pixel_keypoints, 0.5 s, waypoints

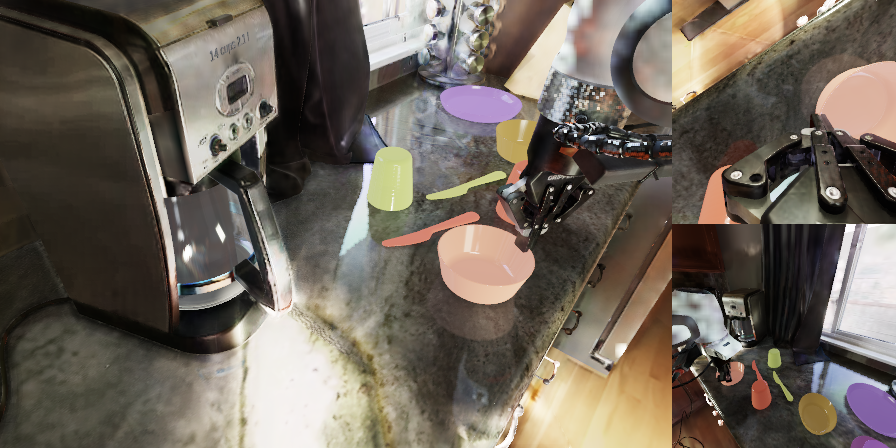R 247 21 586, -9 81 59, -95 11 -30, 2. Camera 424, 1 -80 -60

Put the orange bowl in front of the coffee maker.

R727403498697524498686526500
